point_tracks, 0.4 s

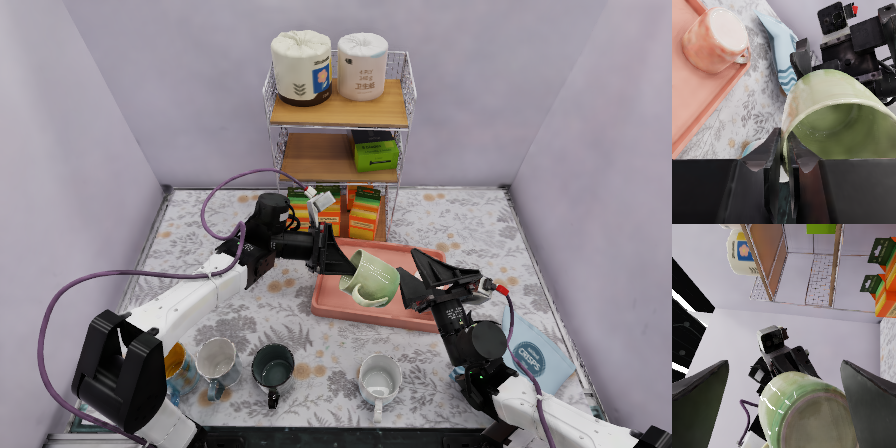R 146 77 697, -26 -88 41, -15 45 88, 90. L 31 88 728, 96 10 25, 25 -1 -97, 6. Camera 862, 0 -64 -77
0: (434.5, 325.0, 0.648)
1: (421.7, 252.8, 0.648)
2: (402.7, 273.2, 0.745)
10: (292.5, 263.2, 0.698)
11: (353.2, 268.4, 0.716)
12: (349.6, 267.0, 0.740)

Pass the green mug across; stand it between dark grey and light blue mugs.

0: (453.1, 305.2, 0.672)
1: (415.2, 244.5, 0.695)
2: (417.8, 268.6, 0.785)
10: (282.7, 283.4, 0.640)
11: (339.4, 299.8, 0.691)
12: (334.8, 295.7, 0.709)
